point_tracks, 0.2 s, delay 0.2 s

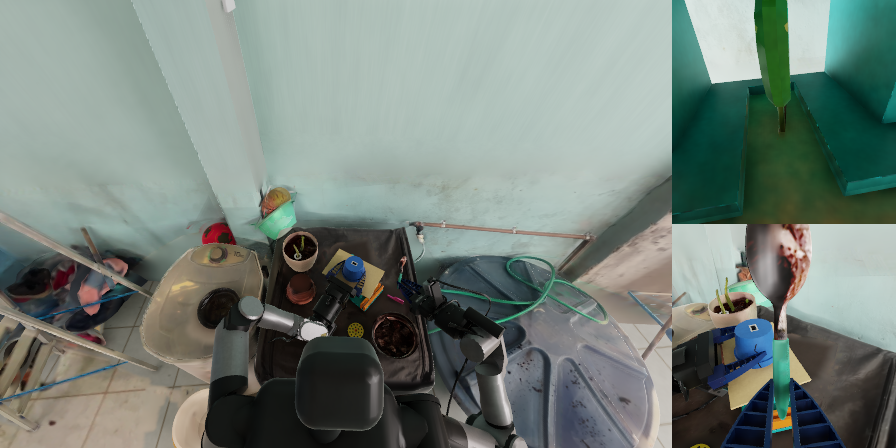R 228 207 923, -60 -42 68, 79 -45 42, 13. L 69 175 1050, 53 -74 41, -84 -42 33, 88. Camera 1063, 1 -66 -75
0: (430.8, 305.0, 0.841)
1: (398.4, 286.1, 0.916)
2: (404.8, 281.0, 0.930)
10: (337.3, 293.7, 1.000)
11: (341.9, 261.6, 1.068)
12: (365.5, 274.7, 1.032)

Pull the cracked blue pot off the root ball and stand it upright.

0: (430.8, 304.9, 0.841)
1: (399.7, 285.1, 0.919)
2: (403.6, 281.9, 0.927)
10: (337.4, 293.7, 1.000)
11: (347.1, 264.5, 1.060)
12: (360.0, 271.6, 1.040)
